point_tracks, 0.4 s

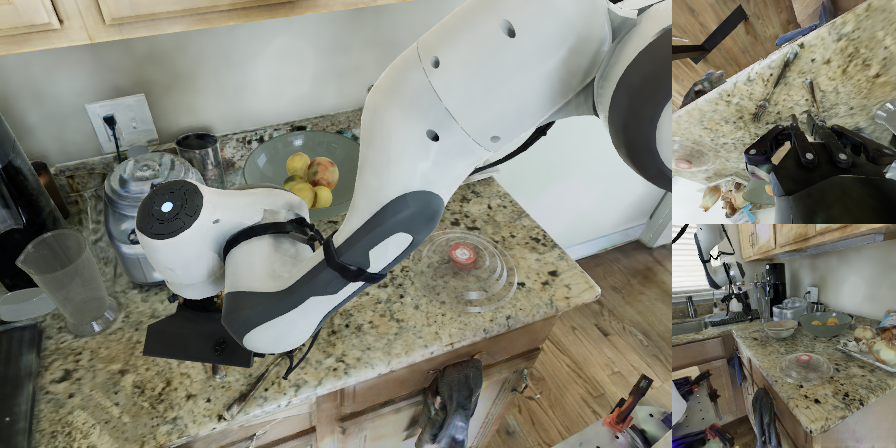R -164 162 749, 0 52 85, -99 -10 6, 23. Camera 741, 0 -72 -69
0: (217.3, 296.1, 0.647)
1: (246.6, 326.8, 0.748)
2: (220.2, 323.7, 0.751)

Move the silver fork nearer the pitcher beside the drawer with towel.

0: (201.0, 294.3, 0.657)
1: (229.4, 317.8, 0.766)
2: (200.2, 321.5, 0.760)
